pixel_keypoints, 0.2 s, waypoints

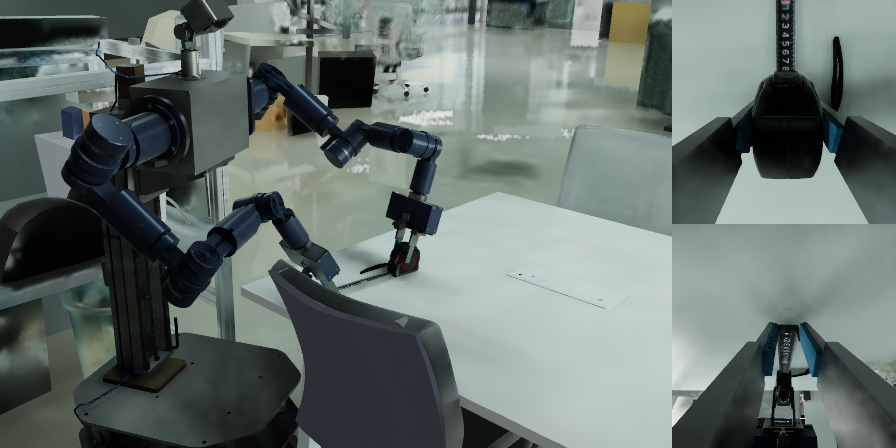R -14 163 1963, 43 68 59, -61 -27 75, 22. L 179 85 2087, -25 96 15, -60 -27 75, 42. Camera 852, 0 -94 -34

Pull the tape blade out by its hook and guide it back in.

R473549499496597503491593495 L578483501564545494569548509
